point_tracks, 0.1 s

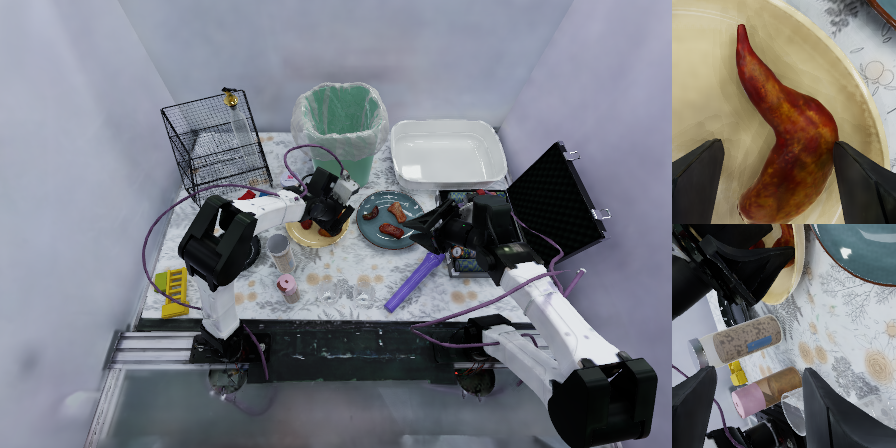R 192 12 765, -56 -28 78, 44 70 56, 44. L -10 -3 943, 42 9 90, 69 61 -38, 55. Camera 848, -2 -50 -87
0: (454.5, 244.8, 0.671)
1: (409.2, 219.8, 0.747)
2: (417.0, 237.6, 0.783)
10: (314.0, 218.6, 0.834)
11: (341.4, 230.5, 0.928)
12: (324.5, 215.5, 0.957)

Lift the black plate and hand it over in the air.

0: (454.6, 244.8, 0.671)
1: (409.2, 220.0, 0.747)
2: (416.9, 237.4, 0.783)
10: (311.5, 217.0, 0.816)
11: (340.7, 227.5, 0.910)
12: (323.2, 212.3, 0.938)
